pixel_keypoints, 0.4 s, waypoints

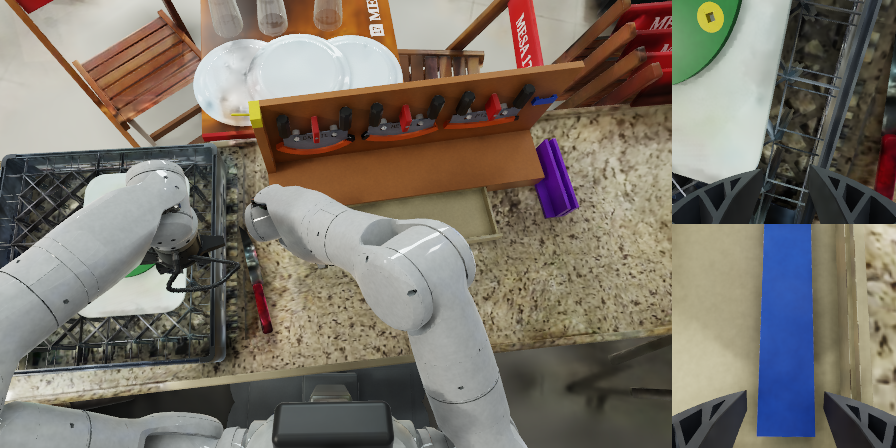R -12 41 965, 37 21 90, 15 94 -29, 42. L -280 83 805, -16 42 89, 94 -21 27, 36. Camera 974, 1 -30 -95

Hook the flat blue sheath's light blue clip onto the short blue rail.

R474512508495511506498545508 L343530500370560501337571500
